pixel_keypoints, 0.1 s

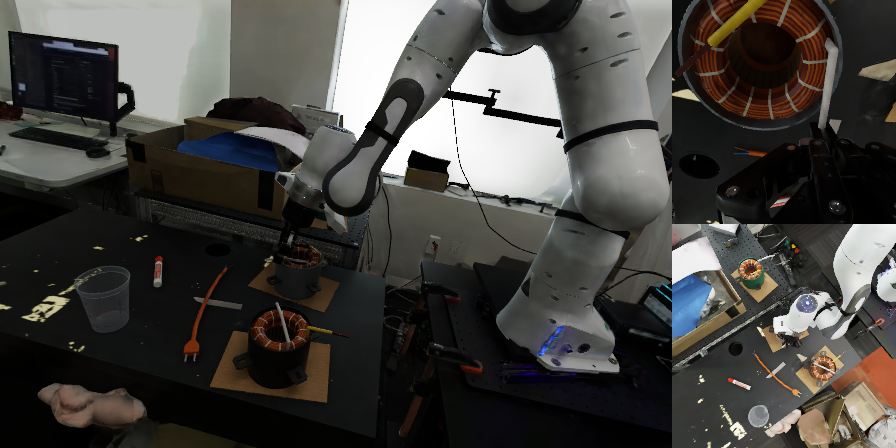R -142 84 806, -43 82 39, 6 46 -89, 6. Camera 572, 16 -88 -44

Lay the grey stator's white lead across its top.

R462484507446538512443544520
